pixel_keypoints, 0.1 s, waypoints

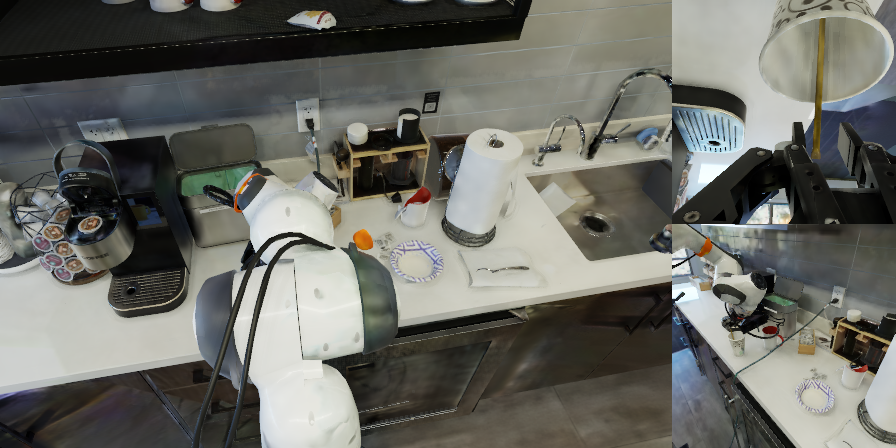R -228 145 1037, -60 68 42, 32 69 -65, 30. Camera 1008, -1 -69 -73

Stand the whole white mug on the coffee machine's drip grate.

R440523485410561488415588482
